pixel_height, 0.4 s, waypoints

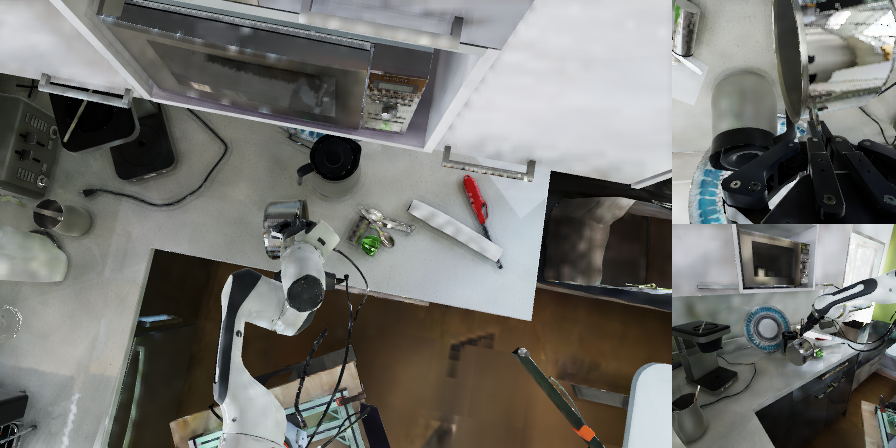R -91 1233 180, -11 84 53, -99 -13 1, 5. Camera 1467, 0 99 14, 100 0 0

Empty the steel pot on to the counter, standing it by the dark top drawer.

R276218251504498468495
